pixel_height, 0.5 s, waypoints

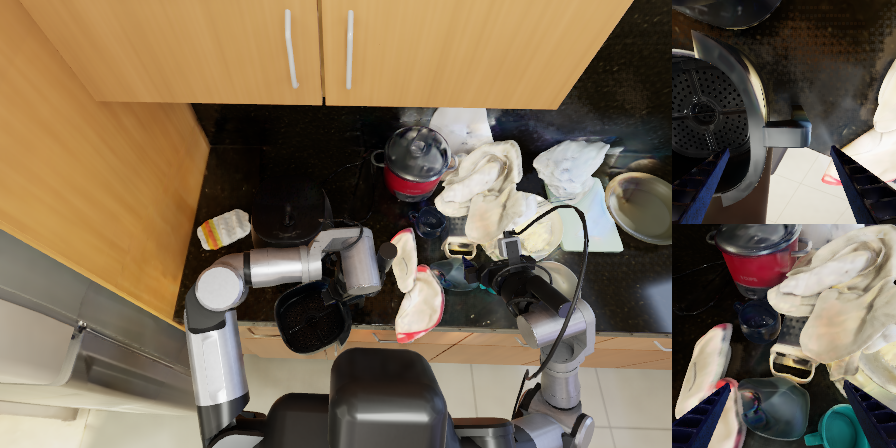R 372 935 375, -17 59 79, 98 0 21, 103. L 34 988 290, -4 99 10, 91 0 41, 95. Camera 1122, -1 90 44, 100 1 0

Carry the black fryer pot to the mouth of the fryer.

L351303051500500500501
